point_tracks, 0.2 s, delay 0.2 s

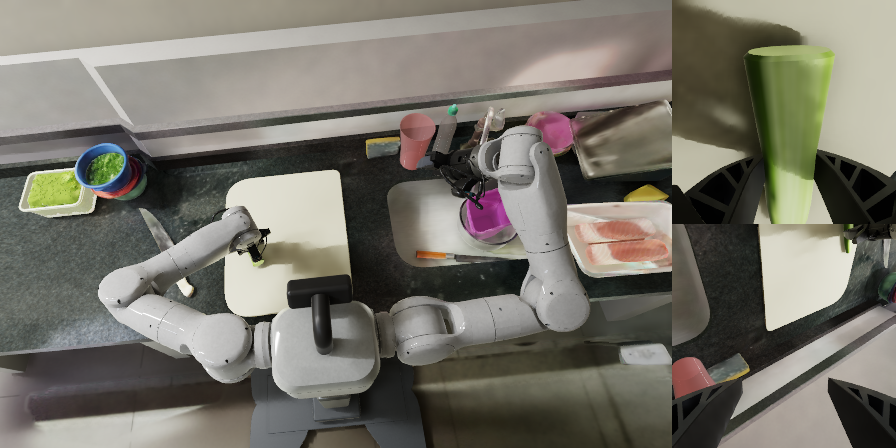R 236 -146 996, -54 -1 84, -83 -18 -53, 58. L -286 78 1314, -11 27 96, -87 45 -23, 37. Camera 1219, -2 -47 -88
0: (467.6, 160.8, 0.895)
1: (439.3, 170.6, 1.017)
2: (417.7, 162.6, 0.976)
10: (246.7, 238.8, 1.199)
11: (242.7, 251.2, 1.307)
12: (258.3, 243.3, 1.320)

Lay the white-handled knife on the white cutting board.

0: (467.6, 160.8, 0.895)
1: (439.4, 170.6, 1.017)
2: (417.7, 162.6, 0.975)
10: (247.1, 238.9, 1.199)
11: (239.7, 252.7, 1.305)
12: (262.2, 241.3, 1.323)
